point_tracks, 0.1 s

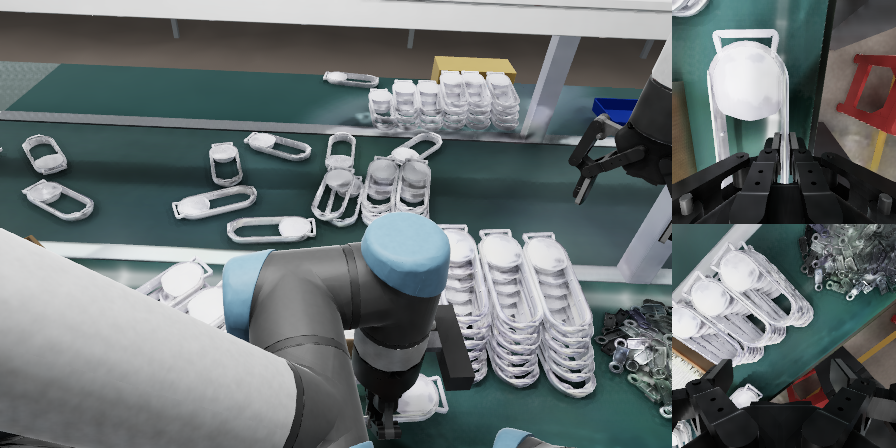R 325 -10 535, -5 77 64, 72 47 -51, 85. L 50 238 589, -4 76 65, 6 65 -75, 6. Camera 632, 3 -76 -65
0: (676.2, 119.0, 0.458)
1: (576.6, 195.3, 0.561)
2: (672.3, 237.8, 0.508)
10: (386.3, 359.7, 0.511)
11: (377.2, 424.6, 0.579)
12: (374.5, 404.2, 0.599)

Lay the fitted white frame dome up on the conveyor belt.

0: (676.1, 119.1, 0.458)
1: (576.6, 195.4, 0.561)
2: (672.2, 237.9, 0.508)
10: (388.0, 350.3, 0.500)
11: (378.7, 414.8, 0.571)
12: (376.6, 399.3, 0.586)
